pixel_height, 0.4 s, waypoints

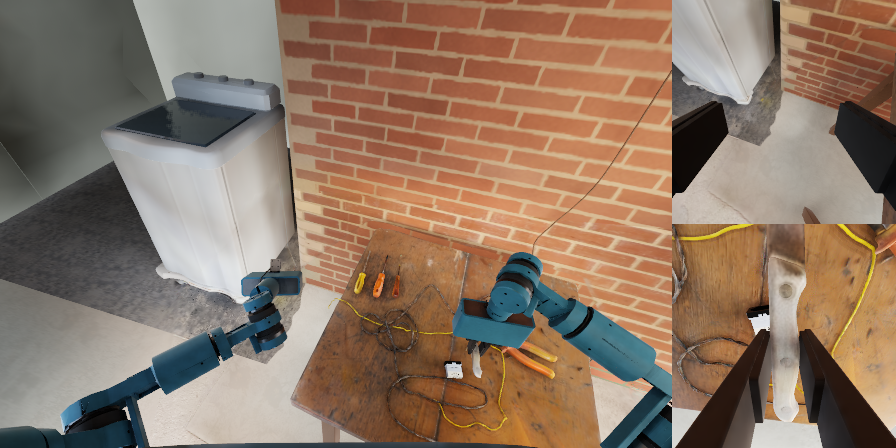R 337 731 386, 0 100 1, 97 0 -22, 17. L -162 724 608, -2 64 77, 100 0 3, 72. Base. Camera 847, 0 65 76, 100 0 0

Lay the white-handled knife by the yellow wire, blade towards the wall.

R476349116499499500483 L280275122500500500500 B503519523
